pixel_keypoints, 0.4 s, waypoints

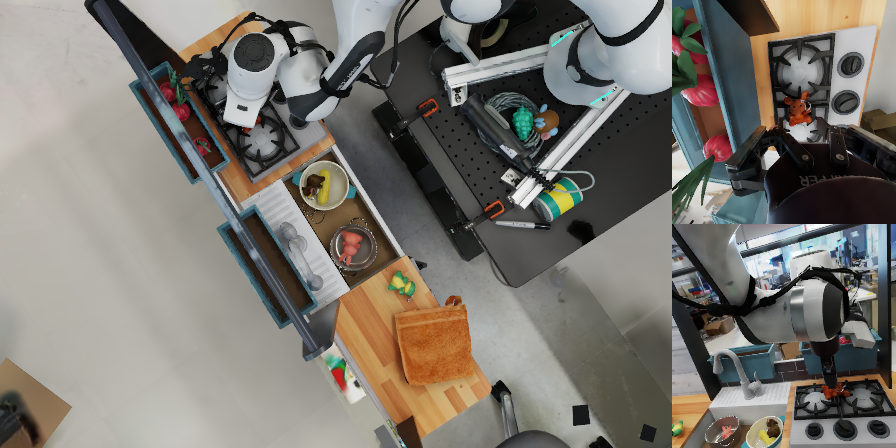R -209 -260 1370, -20 11 97, 84 -49 23, 62. Camera 1473, 1 -2 -100

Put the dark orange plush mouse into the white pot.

R410313543396350541423327539
